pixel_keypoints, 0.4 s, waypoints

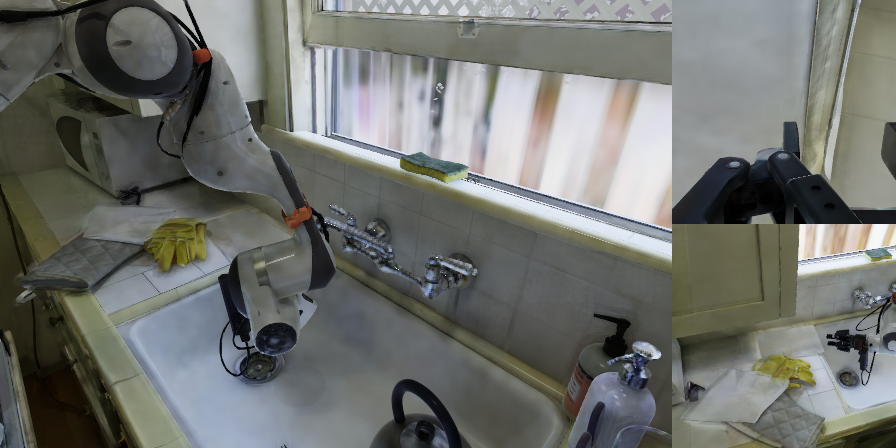R -156 98 985, -18 -26 95, -15 -95 -29, 50. Camera 554, 1 -88 -47

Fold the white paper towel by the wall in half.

R429576533431569530425527529
